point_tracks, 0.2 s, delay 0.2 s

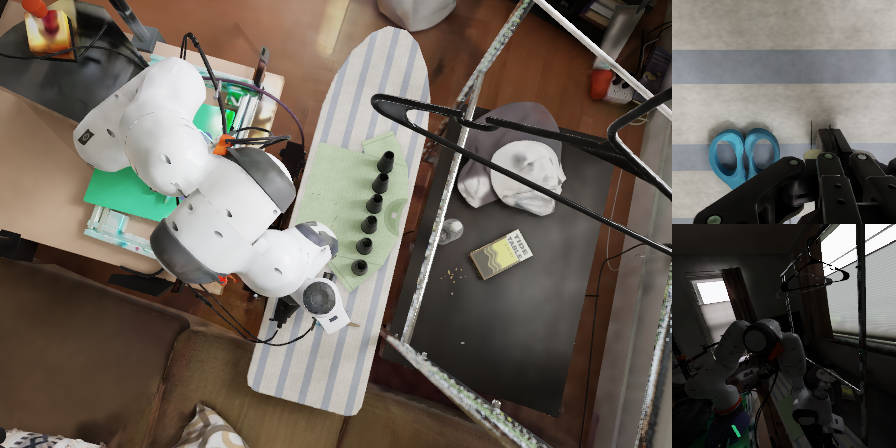R -36 202 1263, 0 14 99, 27 -95 14, 1. Camera 1425, 0 -16 -99
0: (322.2, 296.2, 1.144)
1: (322.3, 299.1, 1.261)
2: (324.3, 291.9, 1.264)

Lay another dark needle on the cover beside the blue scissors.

0: (322.4, 296.6, 1.143)
1: (322.5, 299.8, 1.260)
2: (324.3, 292.8, 1.263)
